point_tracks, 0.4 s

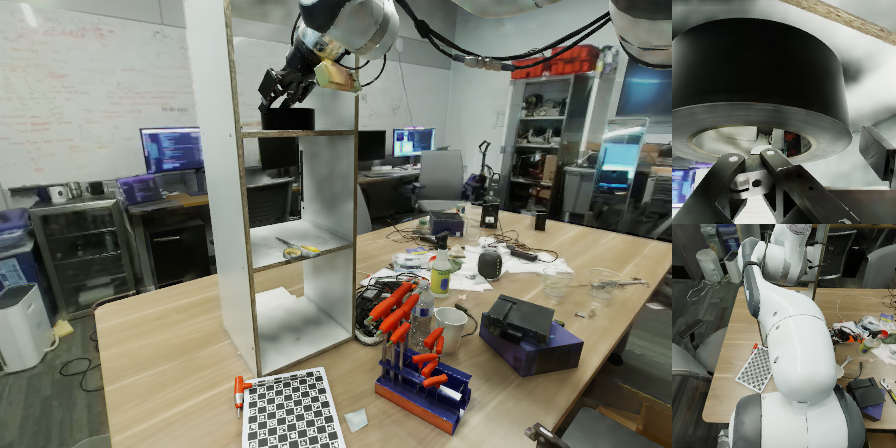R -144 -259 743, -60 56 57, -53 25 -81, 55. Camera 628, 0 -96 -29
0: (301.3, 66.1, 0.675)
1: (283.5, 110.7, 0.773)
2: (260.9, 109.7, 0.713)

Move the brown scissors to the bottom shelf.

0: (309.4, 47.7, 0.643)
1: (290.2, 96.9, 0.738)
2: (271.0, 95.8, 0.691)
